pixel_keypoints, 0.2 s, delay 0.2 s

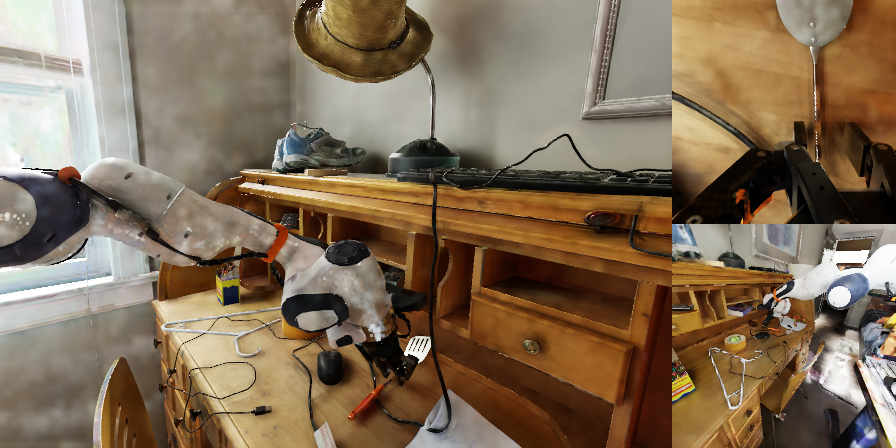R 121 317 693, 30 80 52, 76 13 -64, 29. Camera 459, 2 -98 -19

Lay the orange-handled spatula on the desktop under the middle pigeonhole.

R534638419540692425559704428
